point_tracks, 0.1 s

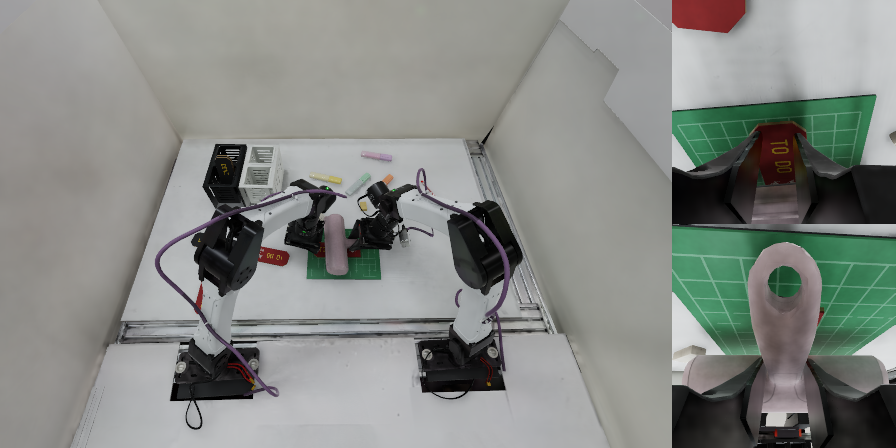R 54 57 911, -33 51 79, 6 85 -52, 29. L -67 68 926, -18 50 84, 12 -84 53, 25. Camera 852, 0 -52 -85
0: (371.5, 222.3, 0.816)
1: (353.5, 235.9, 0.924)
2: (355.1, 250.5, 0.898)
10: (319.3, 226.6, 0.824)
11: (315.0, 239.9, 0.938)
12: (312.7, 252.9, 0.914)

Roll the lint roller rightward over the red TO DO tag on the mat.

0: (371.1, 223.8, 0.823)
1: (353.8, 241.5, 0.923)
2: (354.5, 247.4, 0.913)
10: (318.4, 230.7, 0.843)
11: (314.2, 243.7, 0.955)
12: (311.9, 256.3, 0.931)
